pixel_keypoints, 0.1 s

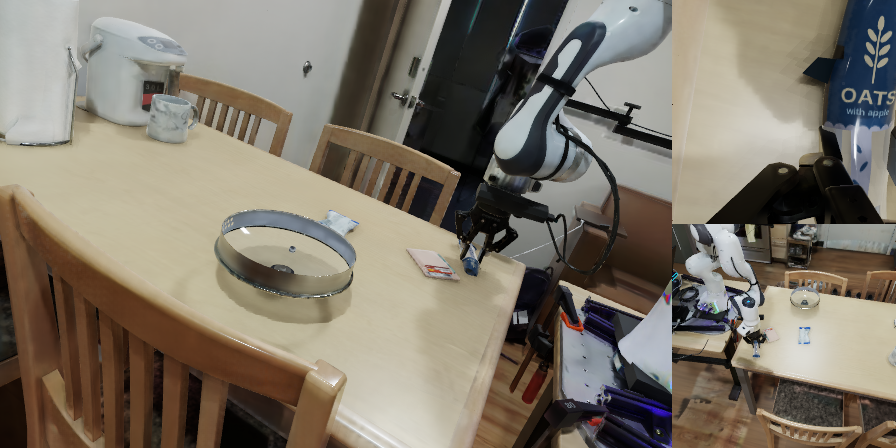R 296 72 998, -28 88 38, -94 -33 9, 31. Camera 363, 27 -89 -37

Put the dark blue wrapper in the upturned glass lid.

R657475499643553500626545498
